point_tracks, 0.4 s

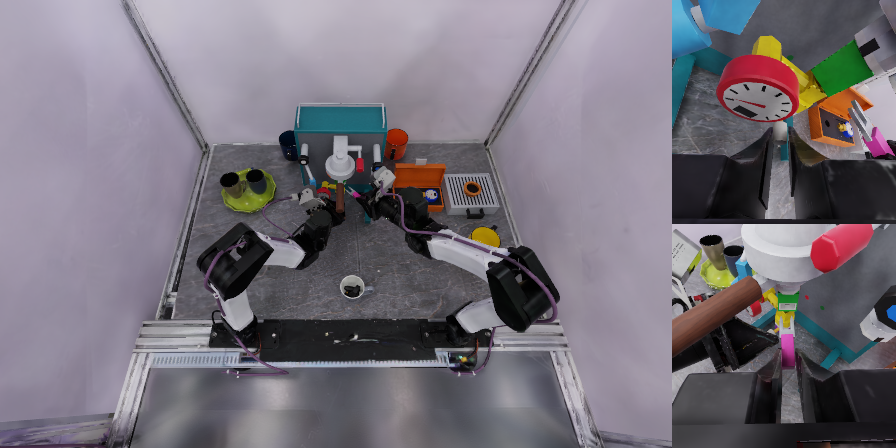R 74 -78 920, -69 -52 51, 71 -64 30, 13. L 8 -64 999, 21 -74 64, 75 -29 -59, 13. Camera 951, -1 -50 -87
0: (393.1, 218.3, 0.860)
1: (357.4, 200.8, 0.915)
2: (365.2, 193.8, 0.925)
10: (329.9, 232.6, 0.923)
11: (342.4, 202.3, 0.989)
12: (334.5, 205.7, 1.009)

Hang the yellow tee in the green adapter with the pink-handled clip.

0: (393.1, 218.3, 0.859)
1: (359.0, 199.4, 0.917)
2: (363.6, 195.2, 0.923)
10: (330.3, 230.9, 0.917)
11: (341.3, 200.7, 0.985)
12: (336.5, 202.8, 0.997)
